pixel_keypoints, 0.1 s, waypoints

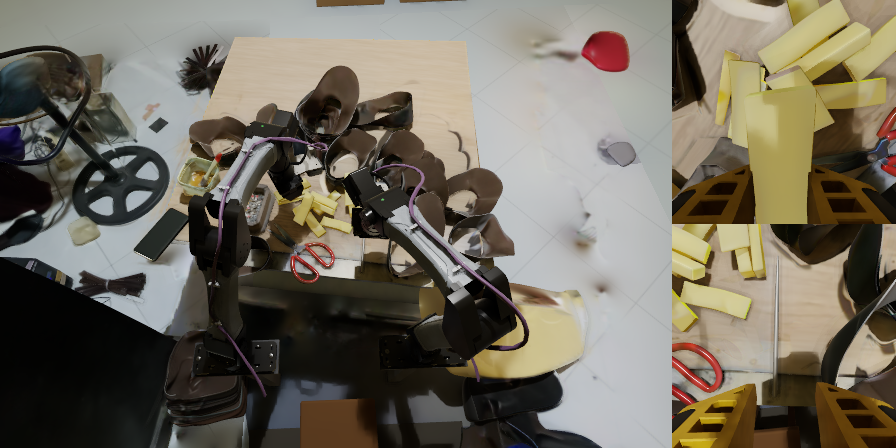R 88 7 922, 3 12 99, 100 5 -4, 32. L -120 -94 1007, 12 37 92, 48 79 -38, 24. Camera 963, -2 -47 -88

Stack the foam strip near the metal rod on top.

R536497513525504512543506511 L445416518460459515455444513
